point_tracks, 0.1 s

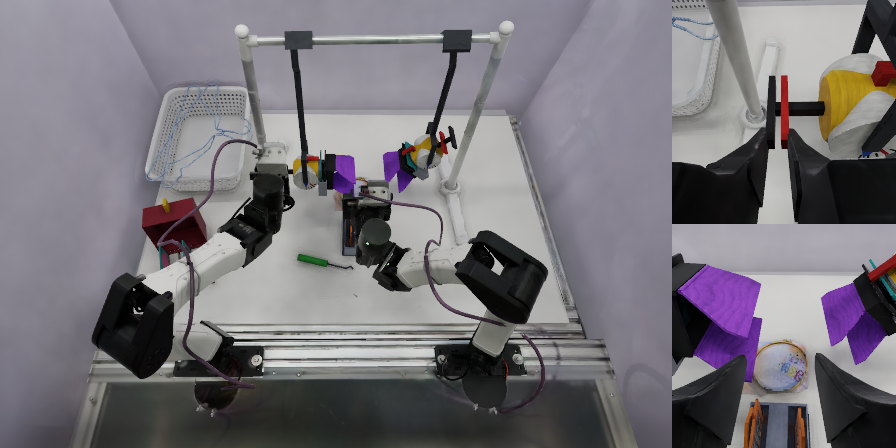R 69 -78 937, -1 -89 46, 100 -2 -1, 57. L -140 -107 934, -1 -71 71, 100 0 1, 17. Camera 956, 0 -50 -87
0: (366.9, 236.7, 0.881)
1: (348.5, 191.9, 0.937)
2: (380.7, 191.3, 0.936)
10: (272.2, 213.6, 0.849)
11: (285.2, 179.1, 0.934)
12: (269.7, 179.1, 0.934)

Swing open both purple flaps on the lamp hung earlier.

0: (369.0, 225.8, 0.851)
1: (350.2, 178.9, 0.902)
2: (383.1, 179.0, 0.904)
10: (272.2, 213.5, 0.849)
11: (281.7, 179.1, 0.934)
12: (273.3, 179.1, 0.934)
